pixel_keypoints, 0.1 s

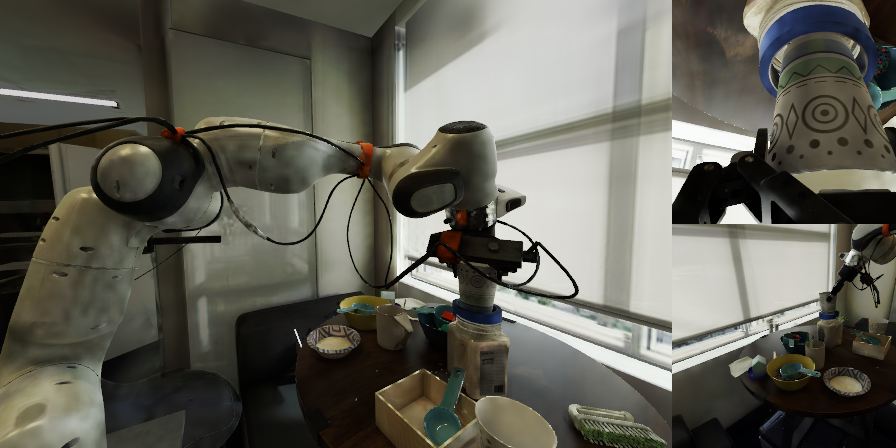R 315 121 563, 35 80 50, -79 -4 61, 82. Camera 400, -2 -100 -6

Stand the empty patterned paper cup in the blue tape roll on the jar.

R634540497669605493614592502
